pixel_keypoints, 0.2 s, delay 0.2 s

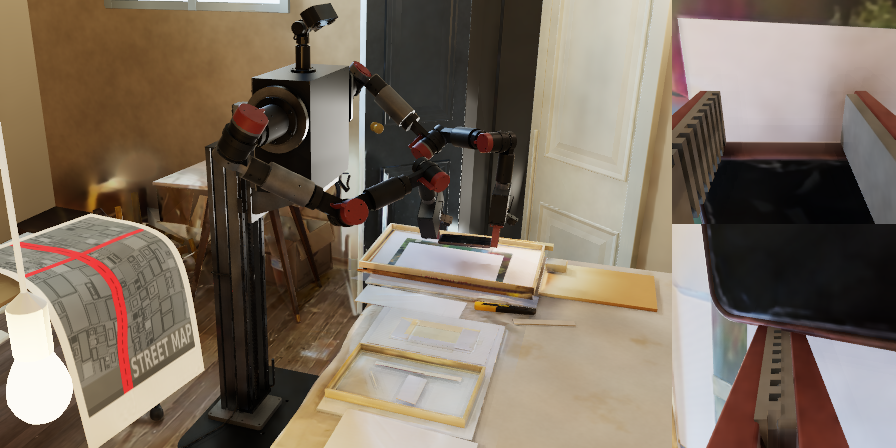R 296 32 2152, 24 63 74, -24 78 -58, 0. L 458 46 2107, -5 93 35, -28 32 -90, 39. Base. Head 0 58. Camera 853, 0 -94 -34

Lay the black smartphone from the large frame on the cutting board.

R594477500 L663465500657530498659518502 B500480500
